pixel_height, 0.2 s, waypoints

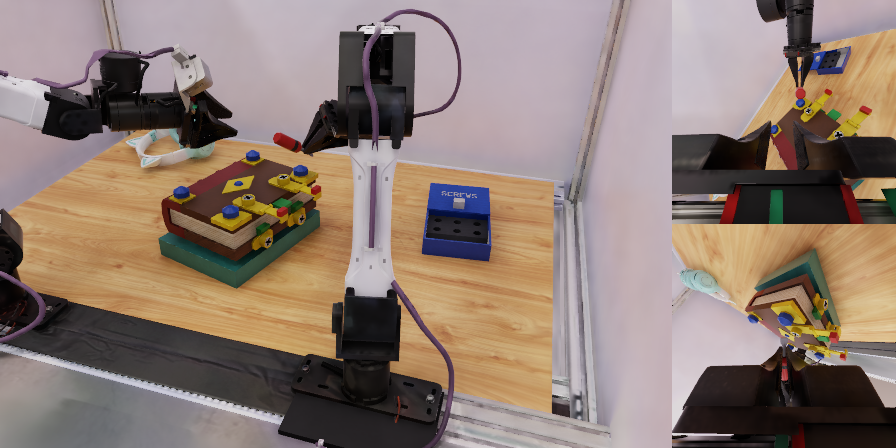R -45 436 987, -49 83 26, 26 42 -87, 6. L -184 368 946, 90 11 43, 31 54 -78, 34. Camera 623, 0 52 86, 100 0 0

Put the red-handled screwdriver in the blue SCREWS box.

R332154182494508489494 L229121255500500500501
